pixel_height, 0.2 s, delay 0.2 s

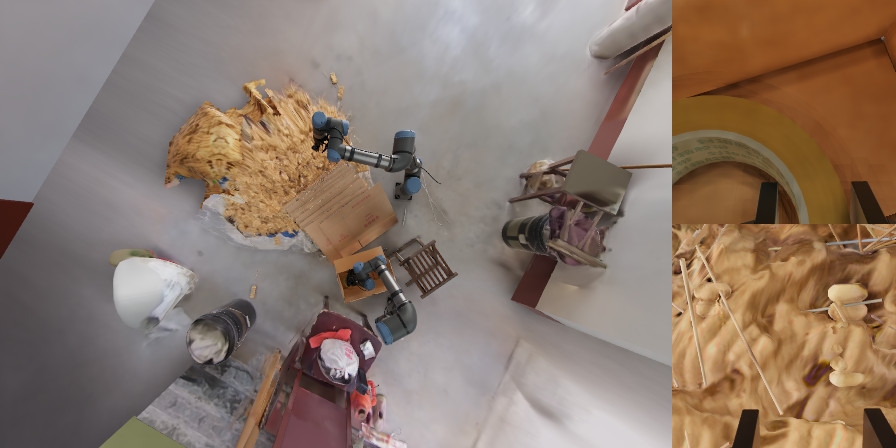R -109 1310 560, -7 100 -5, -55 -8 -83, 43. L 100 1642 -341, -41 91 2, 0 -2 100, 31. Camera 1701, 0 100 4, 100 0 0

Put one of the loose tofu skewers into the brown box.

R319147391500500500501 L349275064500500500515
